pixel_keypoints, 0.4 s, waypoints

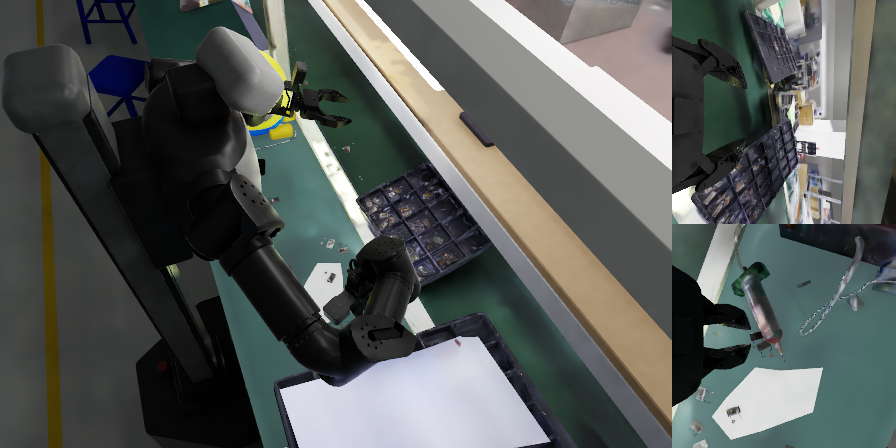R 75 256 1265, 0 62 78, -71 -55 44, 27. L 50 -352 1502, 96 9 26, 9 79 -61, 92. Camera 1175, 0 -63 -78

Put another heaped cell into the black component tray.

R529616510533656511523642508
